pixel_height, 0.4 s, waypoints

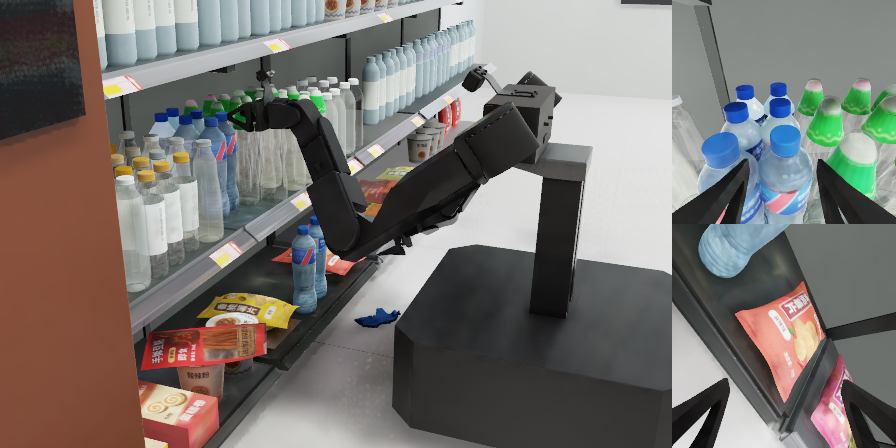R 121 811 2087, -85 47 25, -24 -76 60, 87. L -231 373 1775, -88 11 45, 46 0 89, 52. Camera 950, 0 34 94, 100 0 0

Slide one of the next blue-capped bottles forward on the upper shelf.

R377239139500500500501 L224115571500500499499
